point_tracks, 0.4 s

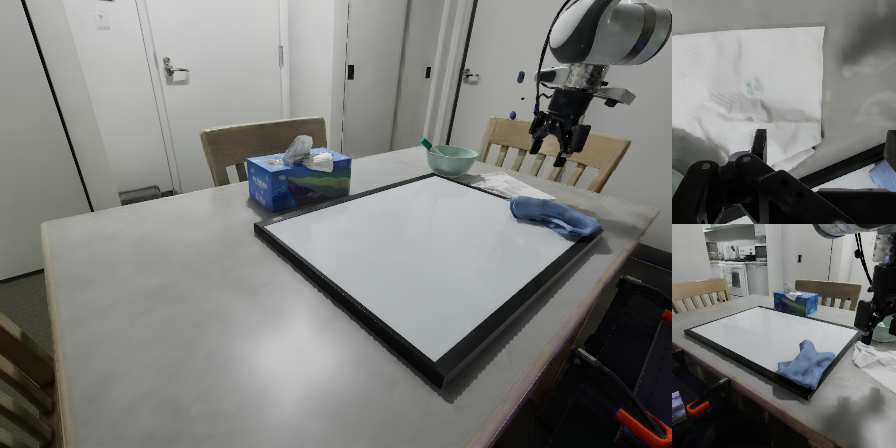R 520 -159 809, -6 85 53, 15 53 -83, 85. Camera 315, 4 -89 -46
0: (565.9, 110.3, 0.745)
1: (531.5, 152.8, 0.852)
2: (560.4, 168.3, 0.765)

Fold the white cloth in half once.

0: (557.1, 134.3, 0.776)
1: (531.6, 177.4, 0.857)
2: (546.3, 185.3, 0.813)
